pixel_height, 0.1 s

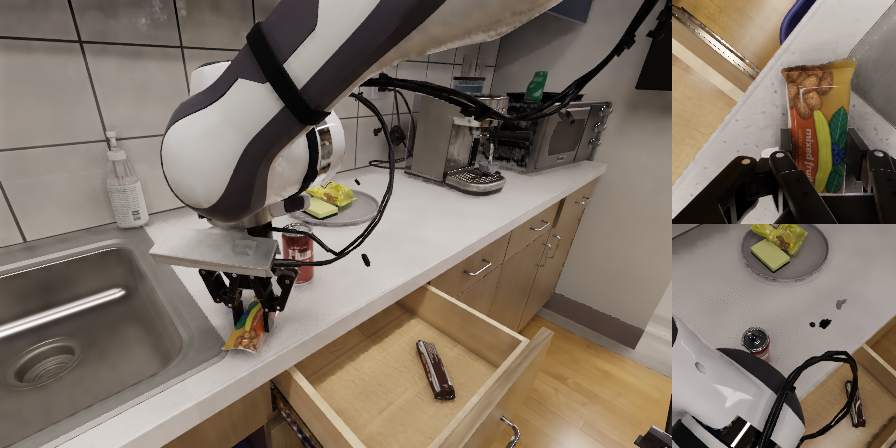R -116 340 381, 1 100 -3, -98 1 17, 43. Camera 545, 1 42 91, 100 -2 0

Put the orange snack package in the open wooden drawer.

R251323198501501502470
